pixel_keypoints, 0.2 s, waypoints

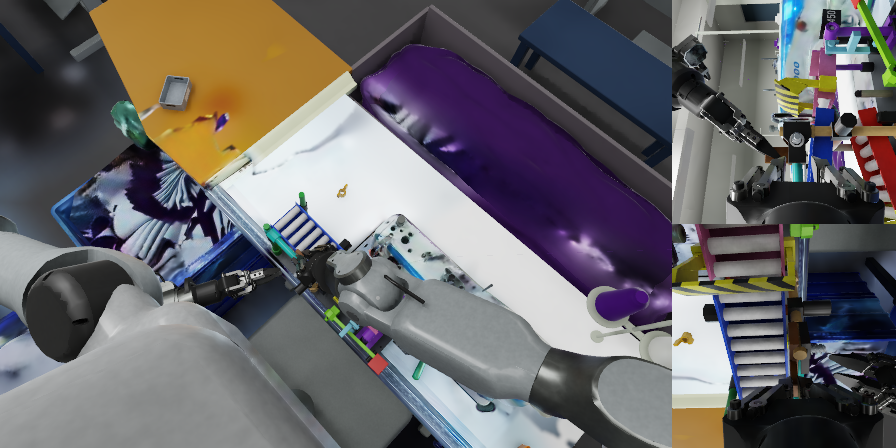R -75 66 930, -41 -12 91, -71 66 -23, 8. L -129 104 950, 95 -29 11, 0 34 94, 31. Camera 1086, 0 -34 -94

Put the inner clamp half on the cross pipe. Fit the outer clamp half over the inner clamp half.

R486564500469542499461551501 L387595501442574504438566497
